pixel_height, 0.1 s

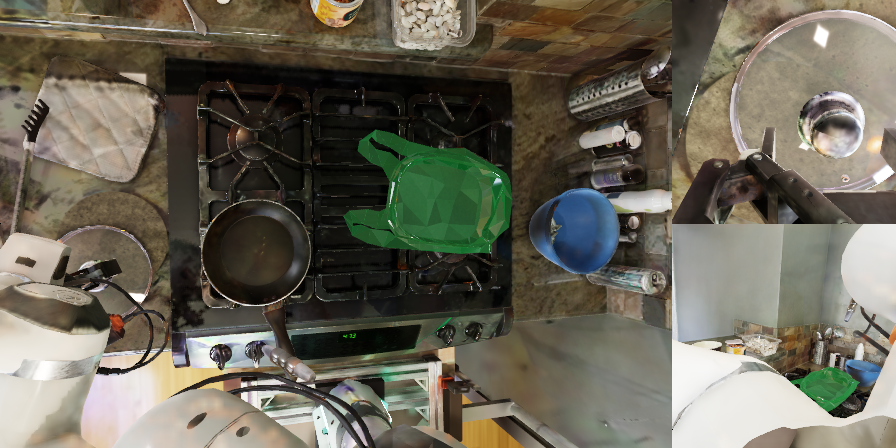R -296 699 -108, 2 100 0, -90 2 -43, 78. Camera 770, 21 98 -1, 98 -21 0

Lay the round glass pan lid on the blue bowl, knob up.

R089279052500500502501
